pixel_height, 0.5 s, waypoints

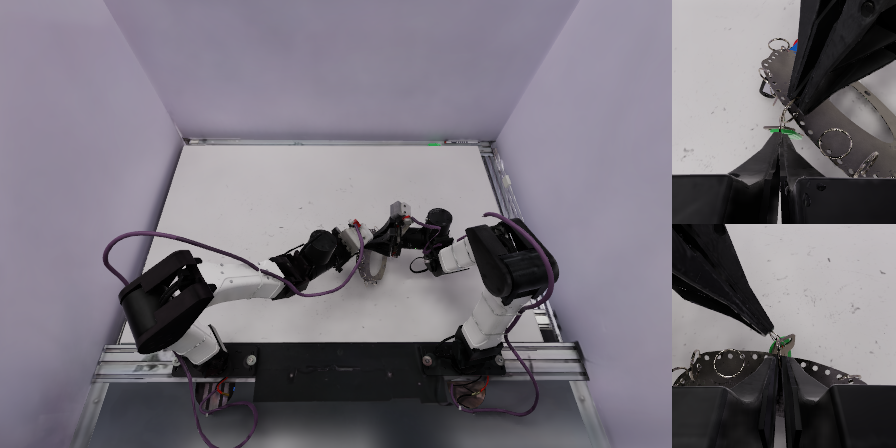R 86 755 396, -99 6 11, 11 10 99, 2. L 44 748 384, 67 41 63, 60 21 -77, 2. Camera 854, 0 86 52, 100 0 0

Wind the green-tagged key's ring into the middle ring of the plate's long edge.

R368239101504504499498 L352244106501485498498
